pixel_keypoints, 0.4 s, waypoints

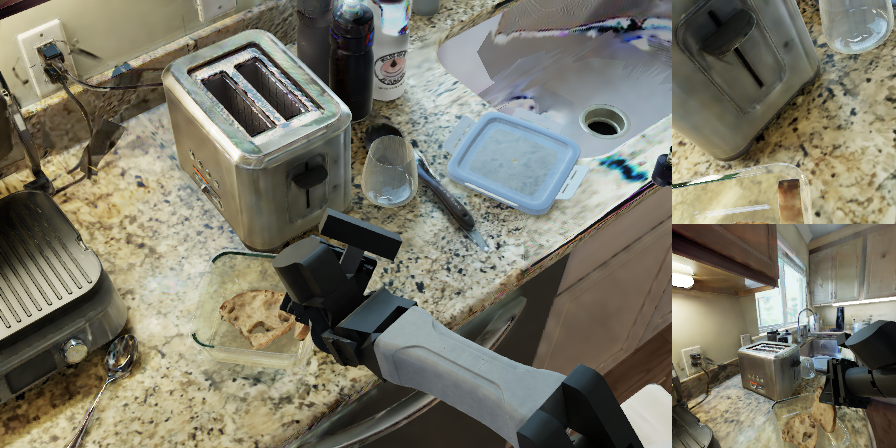R -31 92 1131, -8 -32 95, 92 34 19, 37. Camera 1025, 0 -64 -77

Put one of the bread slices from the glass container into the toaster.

R484664505460597505494614504
